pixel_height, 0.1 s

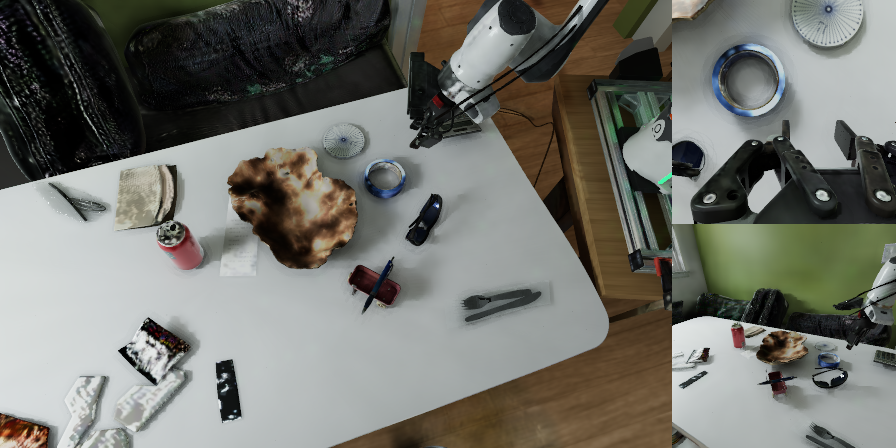R 177 794 634, -33 94 5, 9 -2 100, 50. Camera 881, 0 89 46, 100 0 0

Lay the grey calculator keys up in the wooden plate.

R442127098526489497499
